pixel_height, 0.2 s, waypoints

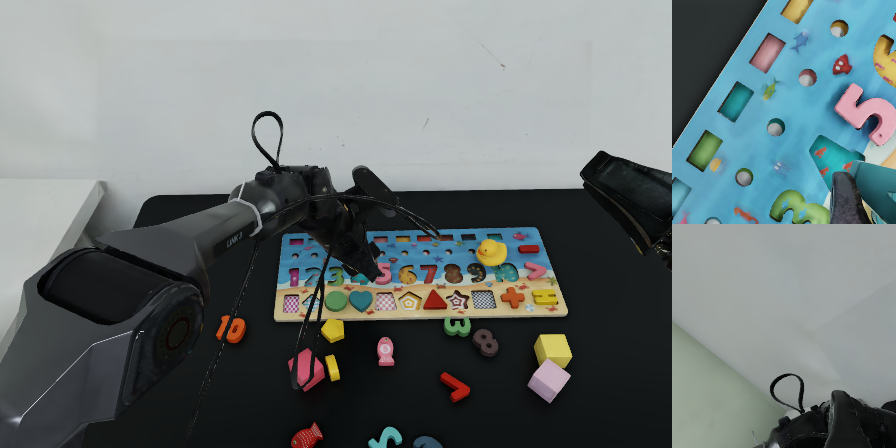R 197 260 281, -66 -12 74, 42 76 50, 39. L 11 562 453, 33 90 28, 54 6 -84, 37. Camera 642, -4 73 68, 100 5 0

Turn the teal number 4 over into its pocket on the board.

R606177382500500500501 L361260060494514501463
